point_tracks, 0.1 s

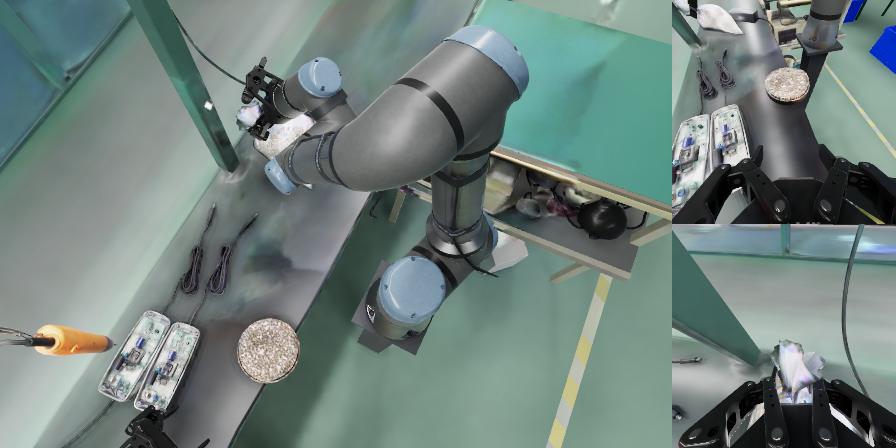R -196 -247 1138, -55 11 83, 30 -90 31, 43. L -282 392 911, 39 -13 91, 73 64 -22, 87. Camera 1073, 0 -33 -95
0: (278.0, 107.9, 1.039)
1: (251.3, 133.9, 1.129)
2: (260.3, 112.6, 1.148)
10: (145.4, 461.0, 0.802)
11: (210.5, 445.0, 0.899)
12: (174.1, 404.6, 0.923)

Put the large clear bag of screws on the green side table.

0: (284.4, 106.9, 1.026)
1: (253.7, 123.0, 1.112)
2: (257.6, 113.8, 1.120)
10: (145.5, 460.9, 0.802)
11: (210.7, 444.9, 0.900)
12: (174.3, 404.5, 0.923)
